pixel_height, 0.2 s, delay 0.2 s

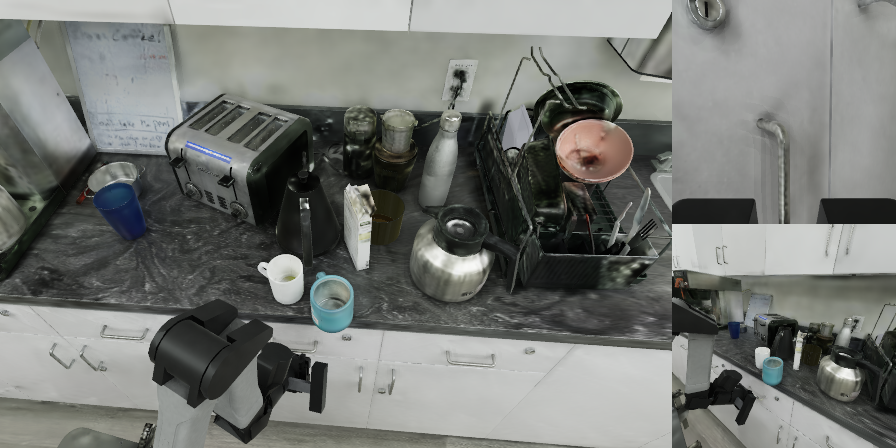R -129 871 402, 28 61 74, -7 78 -62, 6. Camera 944, 0 74 67, 100 0 0

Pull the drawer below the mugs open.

R276368070475503499494
